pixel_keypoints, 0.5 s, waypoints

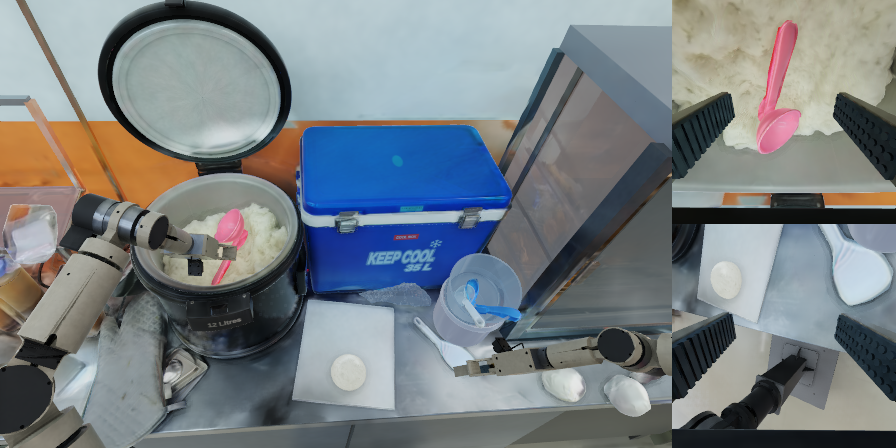R 293 325 839, -50 42 76, 86 15 49, 75. L -286 72 875, -4 20 98, -100 -5 -3, 76. Camera 988, 4 -66 -75

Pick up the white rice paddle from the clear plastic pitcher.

R672704627621721630647689626 L360536500357545500396548500
